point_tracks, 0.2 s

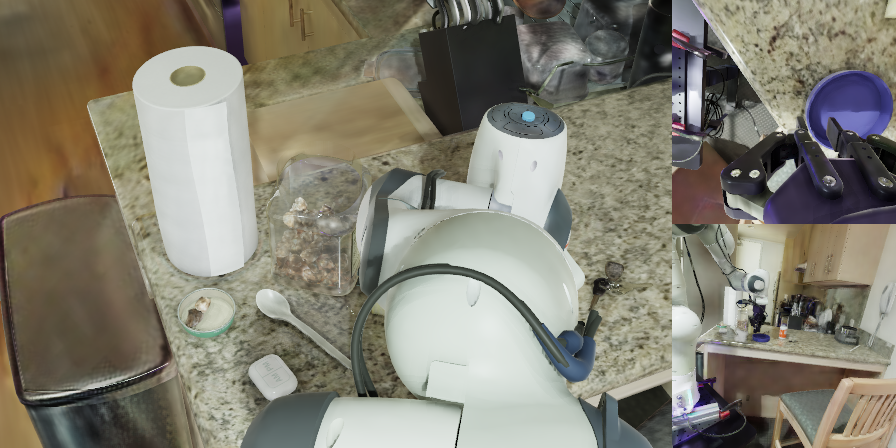R 169 148 1043, 0 71 71, 21 -69 69, 27. Camera 907, 0 -71 -70
0: (494.9, 283.0, 0.959)
1: (479.9, 367.8, 1.027)
2: (483.8, 335.5, 1.060)

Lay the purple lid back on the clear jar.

0: (495.1, 285.0, 0.959)
1: (480.2, 369.8, 1.027)
2: (484.1, 337.4, 1.060)
